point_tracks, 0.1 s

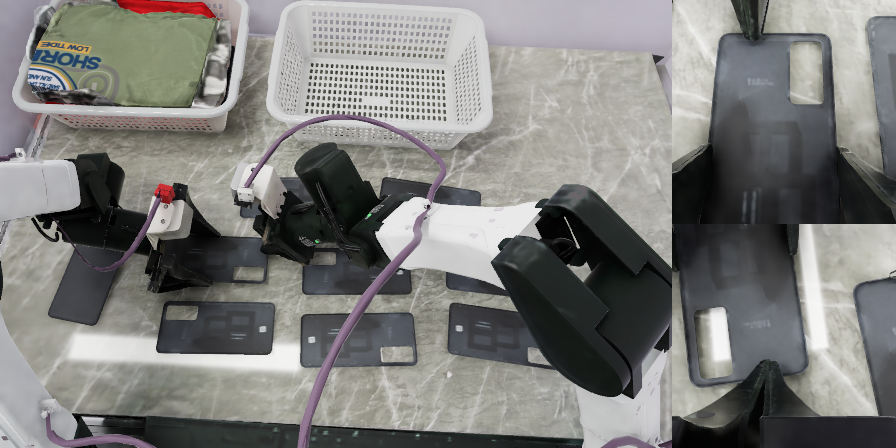R -103 32 738, -83 14 53, 17 -86 48, 2. L -189 47 742, 91 21 37, -2 89 -45, 76. Camera 702, 0 -46 -89
0: (333.5, 235.2, 0.673)
1: (264.6, 252.1, 0.732)
2: (268.1, 238.8, 0.743)
10: (124.4, 240.0, 0.698)
11: (205.3, 286.1, 0.721)
12: (214.0, 226.9, 0.764)

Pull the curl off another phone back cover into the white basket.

0: (330.1, 215.7, 0.641)
1: (254.2, 229.2, 0.694)
2: (257.4, 216.6, 0.702)
10: (123.9, 238.9, 0.698)
11: (205.0, 281.6, 0.726)
12: (212.7, 230.2, 0.763)
